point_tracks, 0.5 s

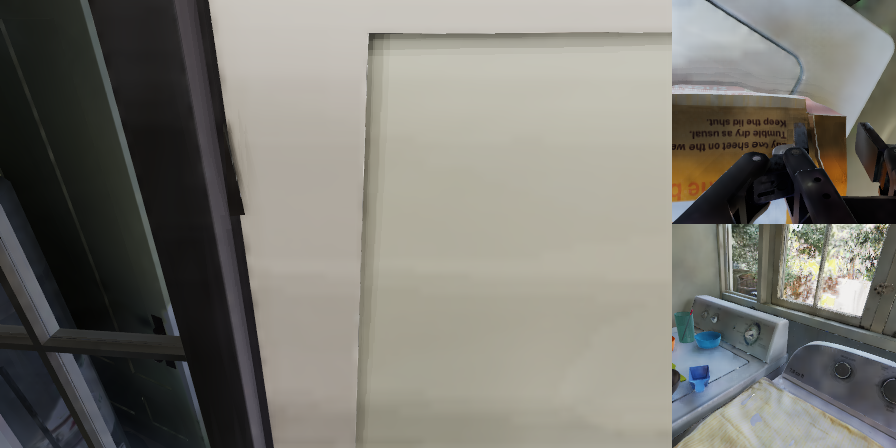R 802 -139 2070, -31 81 49, -40 -58 71, 38. Camera 1011, 0 -88 -48
0: (490.2, 180.5, 2.010)
1: (482.7, 202.0, 2.049)
2: (475.7, 196.4, 2.090)

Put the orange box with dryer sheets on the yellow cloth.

0: (489.4, 181.3, 2.015)
1: (479.7, 200.9, 2.067)
2: (477.3, 199.0, 2.081)
